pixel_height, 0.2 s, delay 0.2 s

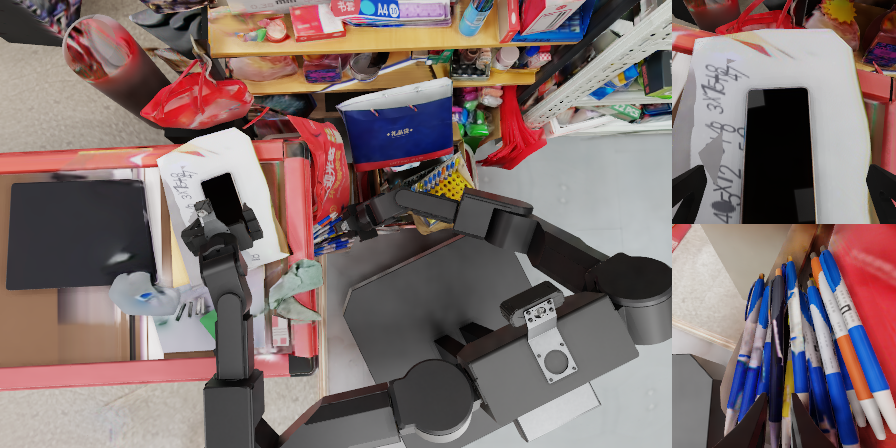R 20 1387 89, -60 73 -31, -39 7 92, 14. L -233 1029 102, -19 72 67, 95 -4 31, 99. Camera 1654, 0 100 8, 100 0 0

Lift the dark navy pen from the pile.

R335235267493500499499 L222216625500500500501
